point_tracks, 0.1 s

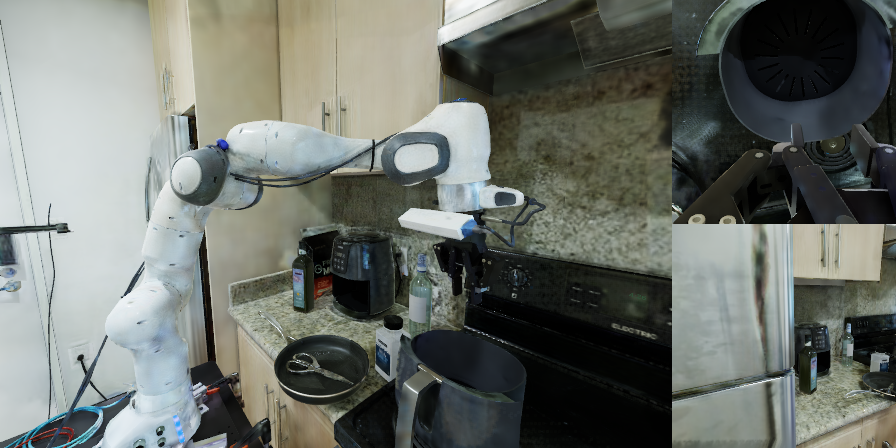R 251 134 529, 13 97 20, -41 -14 90, 39. Camera 549, -1 -99 -15
0: (464.7, 233.5, 0.504)
1: (480.1, 299.5, 0.502)
2: (454.3, 288.2, 0.556)

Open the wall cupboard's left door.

0: (426.2, 207.8, 0.559)
1: (441.2, 266.4, 0.561)
2: (421.1, 258.6, 0.614)
